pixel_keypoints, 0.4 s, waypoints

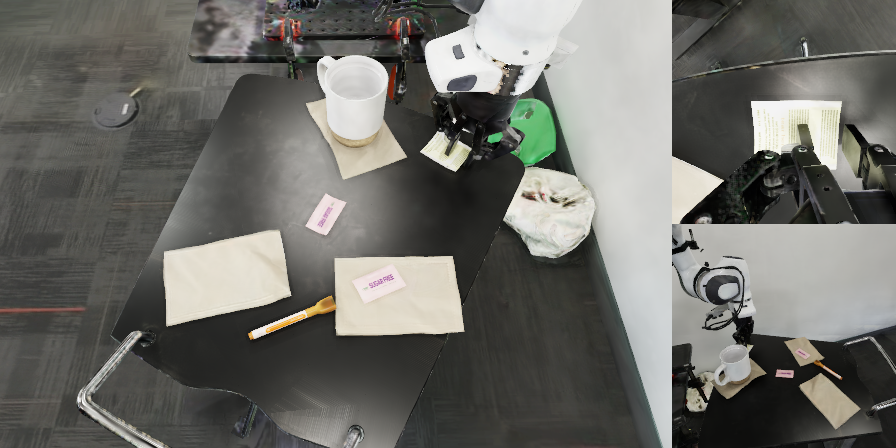R 192 -110 663, -1 43 90, 79 56 -26, 30. Camera 557, -1 -45 -89

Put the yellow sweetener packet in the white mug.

R651316503612386502643412498
